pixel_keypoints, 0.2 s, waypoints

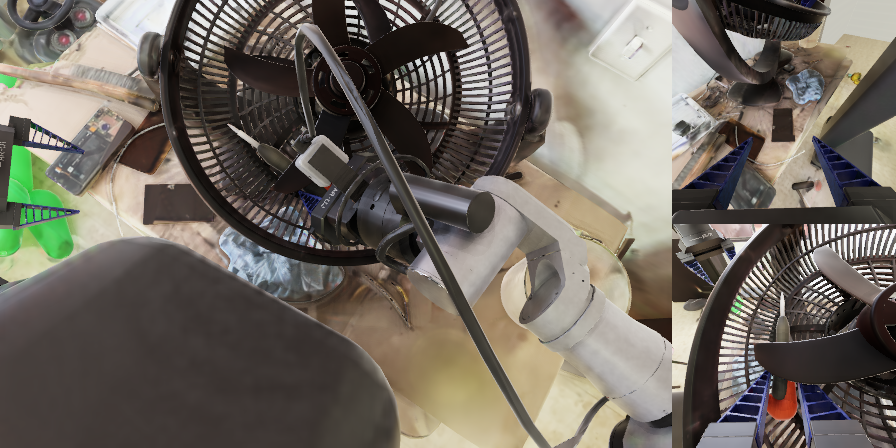R -32 -55 691, -61 -28 74, 57 -80 17, 36. L -378 -63 743, 85 9 52, 2 98 -21, 89. Camera 868, 0 -21 -98

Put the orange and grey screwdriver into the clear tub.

R535472501472448505480431496 L144417500238492499244380501
